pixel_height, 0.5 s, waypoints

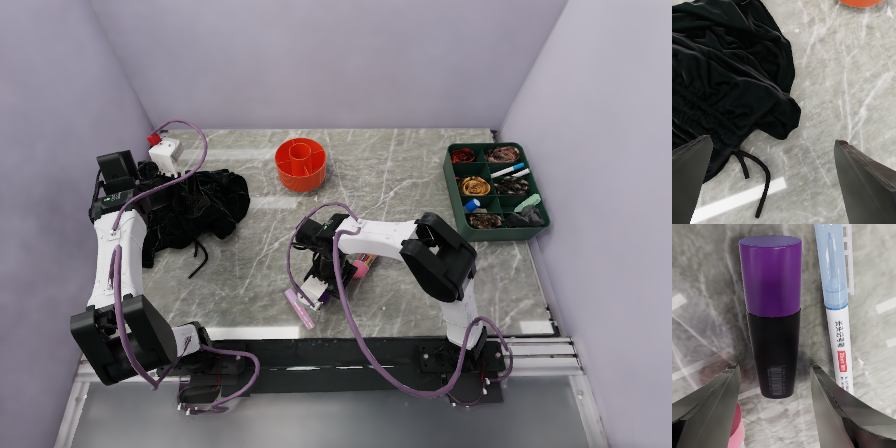R 12 939 379, -9 98 -18, -89 1 46, 51. L -331 739 502, 32 60 74, 94 -12 -31, 86. Camera 956, 2 86 50, 100 -2 0

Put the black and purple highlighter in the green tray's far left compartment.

R335278016501500500461 L189196217500500500500
